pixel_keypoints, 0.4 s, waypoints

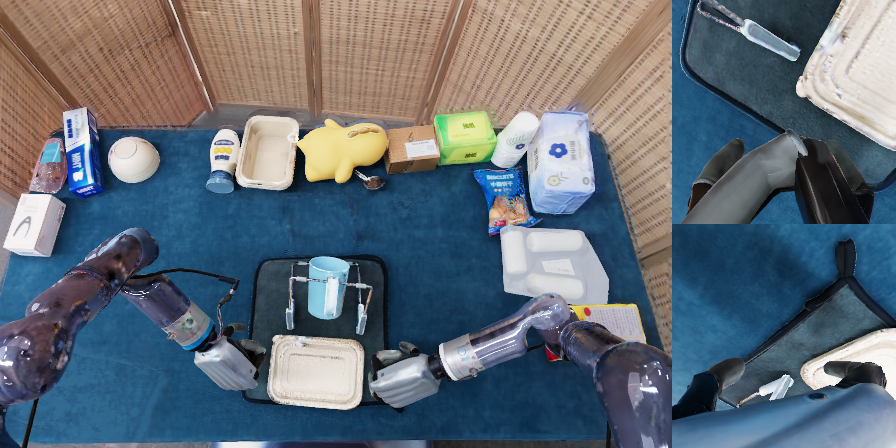R 97 259 763, -15 -4 99, -74 66 -8, 68, tips 1 82 133, -4 140 146, -20 74 102, -28 69 77, -43 71 65. L -164 233 766, 4 -2 100, 41 91 0, 64, tips 4 82 131, 18 140 144, 28 80 100, 37 74 77, 49 74 66. Camera 864, 1 -38 -93

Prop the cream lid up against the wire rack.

R570746518566683515534727515t500500500 L396721519424716516405654517t500500500i500500500
